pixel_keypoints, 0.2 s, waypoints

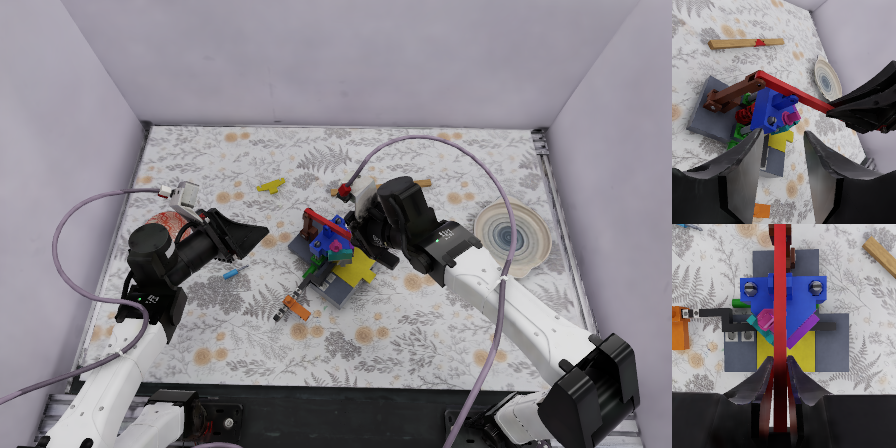R 39 27 793, -60 -10 79, 63 -67 39, 10. L -151 9 755, 65 -58 50, 61 0 -80, 34. Camera 909, 0 -46 -89

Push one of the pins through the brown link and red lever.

R562534500516525504522514498 L370567500428507497414507503
